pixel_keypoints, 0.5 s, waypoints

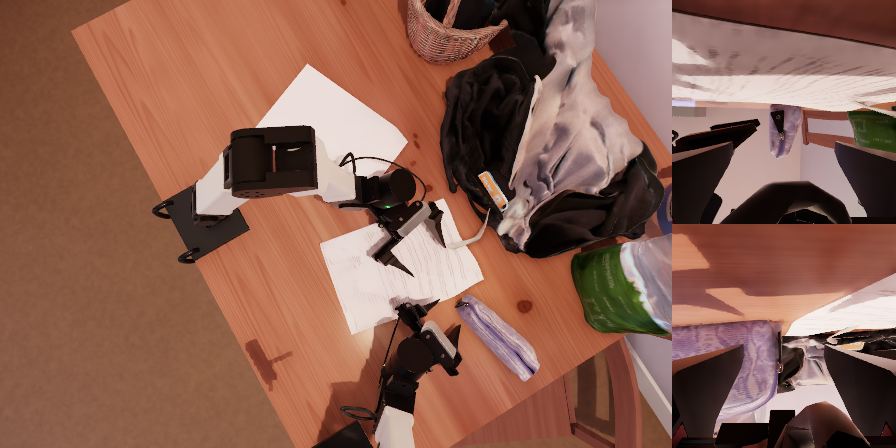R 226 190 862, 65 -49 58, -62 -79 4, 66. L 186 71 865, 63 74 23, 74 -66 11, 88. Camera 913, 0 -13 -99

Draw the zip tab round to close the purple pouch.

R578683510618642505608620502 L555486500607525500570577500
